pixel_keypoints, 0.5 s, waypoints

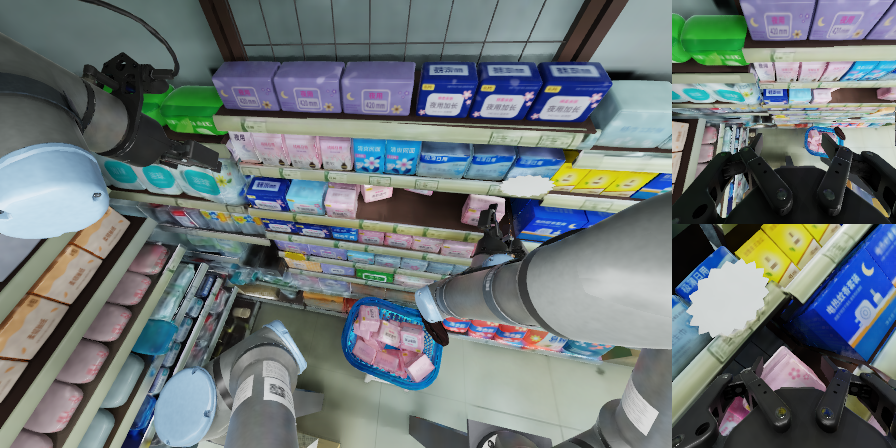R 490 -28 793, 48 -76 44, 66 64 38, 87. L -261 -110 507, 19 9 98, 97 12 -20, 88. Camera 764, -10 -55 -83

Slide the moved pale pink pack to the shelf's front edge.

R654526511657459507673498508
